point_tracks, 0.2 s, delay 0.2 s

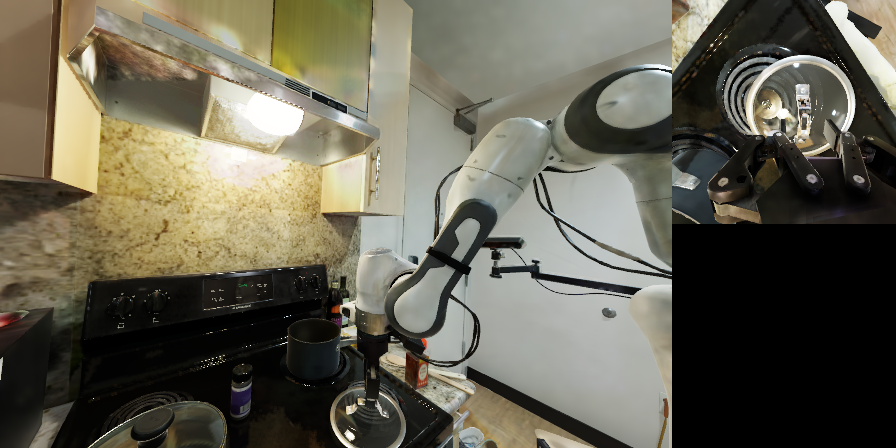R 80 403 539, -3 100 9, -8 9 -99, 53. Camera 520, 5 -100 1
0: (371.7, 345.3, 0.528)
1: (368.5, 381.1, 0.575)
2: (370.4, 406.5, 0.503)

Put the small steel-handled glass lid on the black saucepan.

0: (369.0, 352.5, 0.532)
1: (366.1, 387.8, 0.578)
2: (367.7, 414.0, 0.505)
